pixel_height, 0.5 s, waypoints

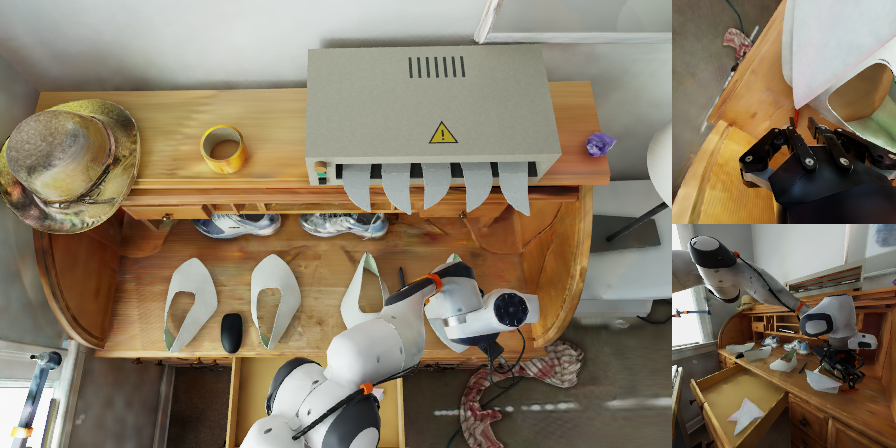R 388 1260 216, 17 97 18, -69 -1 73, 30. Camera 1435, -2 94 34, 100 2 0

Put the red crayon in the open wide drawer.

R492306166500500497499
